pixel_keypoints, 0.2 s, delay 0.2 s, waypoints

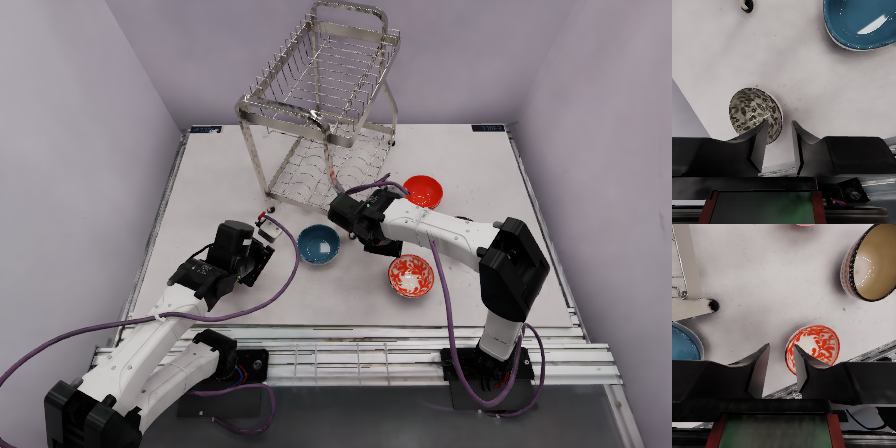R 132 58 844, 37 4 93, 92 14 -37, 36. L -215 98 830, 8 -13 99, 83 56 0, 37. Camera 856, -3 -51 -86

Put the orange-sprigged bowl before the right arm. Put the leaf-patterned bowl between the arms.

R537550484541541487566548480 L394580499422568499404552499
